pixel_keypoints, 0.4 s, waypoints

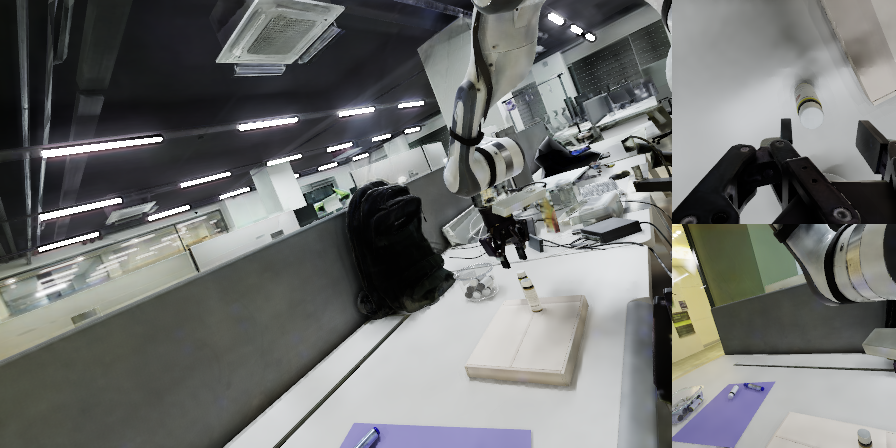R 474 98 882, 39 92 6, -89 39 -23, 48. Camera 425, -39 -92 -5

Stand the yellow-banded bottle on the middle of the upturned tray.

R670523511695577507677591509
